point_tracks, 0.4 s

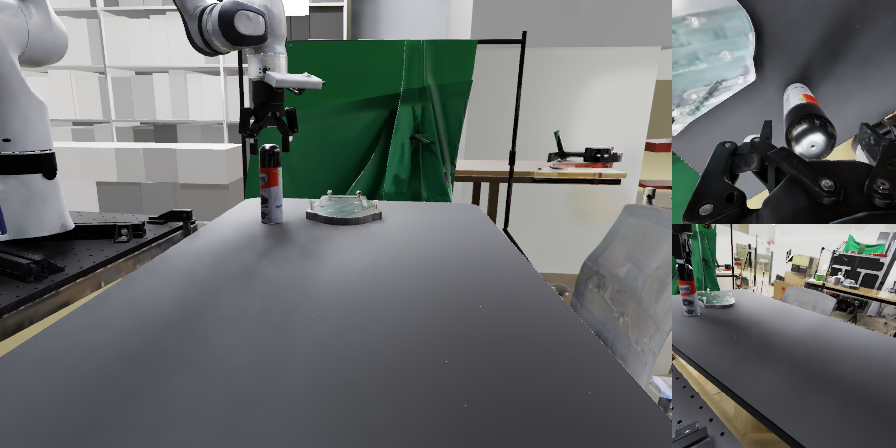R -152 -163 1077, 0 97 24, -70 17 -69, 88. Camera 272, 0 -97 -25
0: (268.7, 100.9, 1.048)
1: (288.5, 152.6, 1.114)
2: (251.5, 155.9, 1.040)

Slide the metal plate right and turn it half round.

0: (277.4, 70.3, 1.063)
1: (296.4, 122.9, 1.131)
2: (262.8, 124.5, 1.052)
